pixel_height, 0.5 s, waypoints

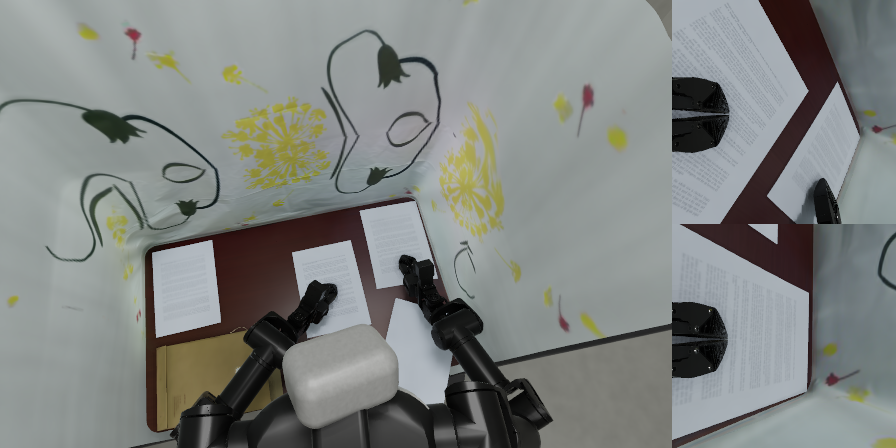R 218 1290 447, -20 55 81, 97 0 24, 0. L -24 1289 344, 44 63 64, 83 -1 -56, 0. Camera 1301, -1 91 41, 100 1 0

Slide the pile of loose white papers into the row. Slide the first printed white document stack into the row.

R371271006498497499500 L293274006499503502500
